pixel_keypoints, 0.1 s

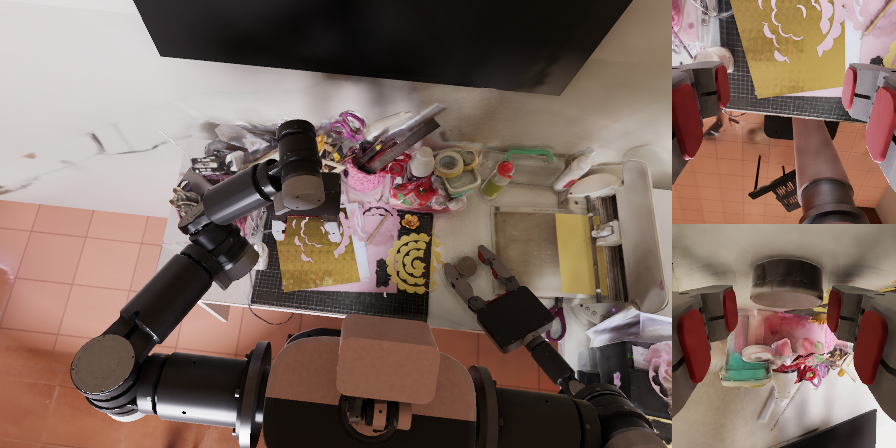R 341 97 1320, -41 -62 67, -89 42 -15, 88. L -67 20 1136, -2 37 93, 100 6 0, 106. Camera 1296, 1 -33 -94

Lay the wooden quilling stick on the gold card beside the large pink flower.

R656602494647539496608570494 L469482500
